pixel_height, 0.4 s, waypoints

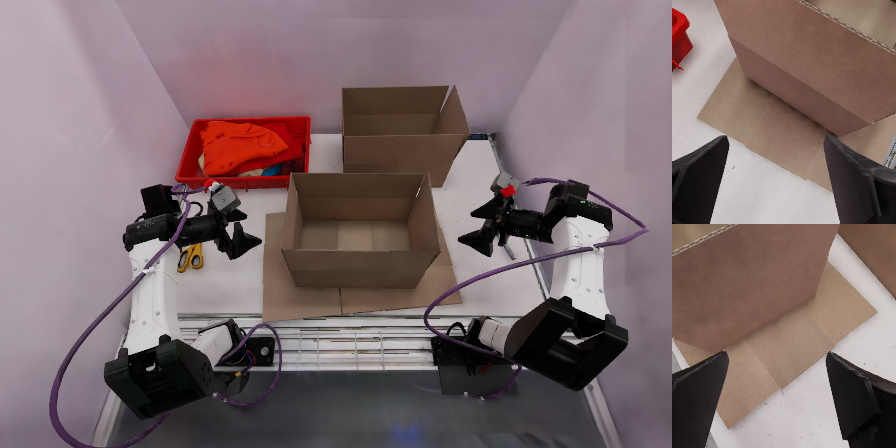R 305 641 371, -76 43 48, 54 1 84, 81. L -225 639 370, 76 43 49, 55 -1 -83, 81. Camera 855, -2 86 51, 100 2 0

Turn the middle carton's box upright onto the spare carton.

done
